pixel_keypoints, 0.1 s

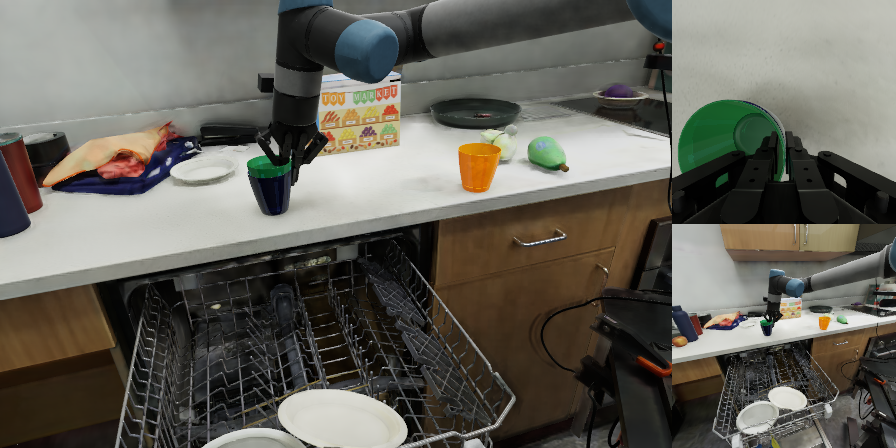R -85 -88 787, -15 82 56, 92 -10 38, 6. Camera 343, -5 -89 -46

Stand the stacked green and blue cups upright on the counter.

R459332500447428501459427499
